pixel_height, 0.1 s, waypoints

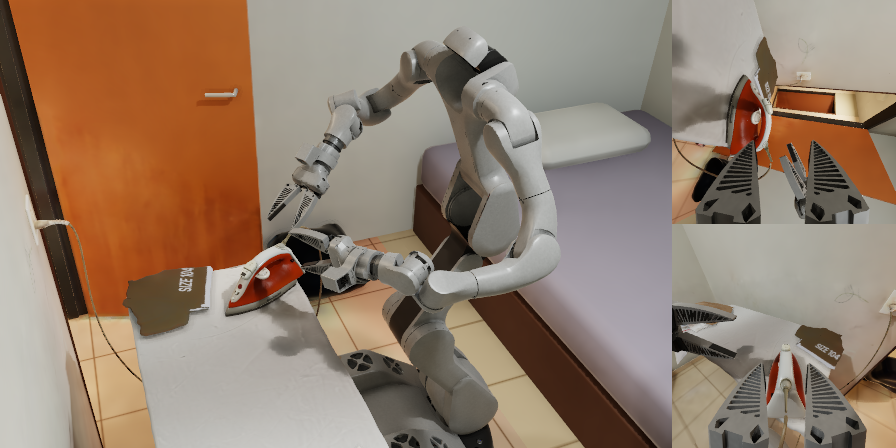R -141 1058 1559, -51 55 -66, -79 0 61, 75. L -88 1050 1421, -76 25 61, -26 -96 6, 94. Camera 1237, 0 56 83, 100 0 0

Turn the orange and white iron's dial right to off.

R282220182499502500501 L301249187501500501501
